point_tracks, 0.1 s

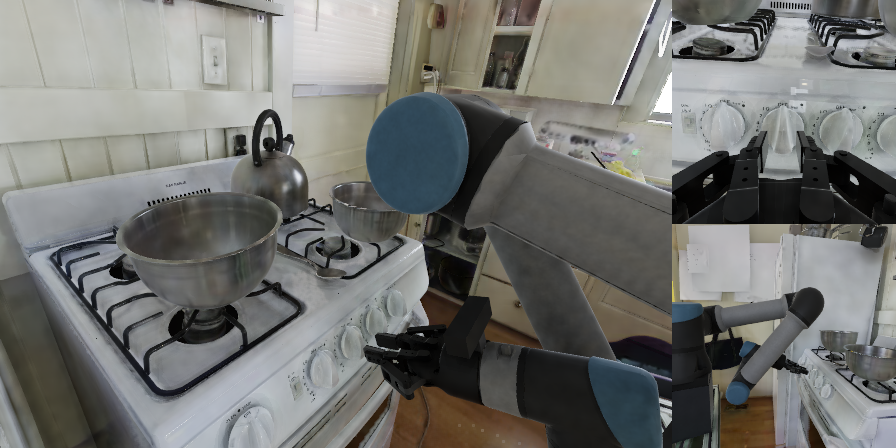R 69 189 503, -75 5 66, 61 -33 72, 27. Camera 340, 6 -91 -41
0: (459.9, 365.8, 0.423)
1: (373.4, 357.3, 0.486)
2: (389.2, 338.7, 0.520)

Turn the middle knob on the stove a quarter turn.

0: (460.4, 369.3, 0.424)
1: (373.9, 359.8, 0.487)
2: (389.7, 340.9, 0.520)
